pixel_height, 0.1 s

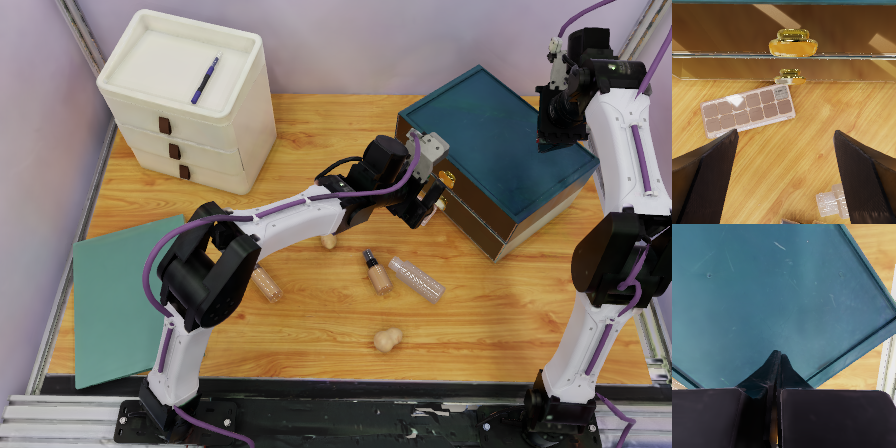R 371 740 602, 3 88 47, 100 0 -7, 0. L 150 826 550, 68 53 52, 61 -1 -79, 74. Camera 960, 0 86 51, 100 0 0

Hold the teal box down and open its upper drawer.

R543144220 L419191145502501497499
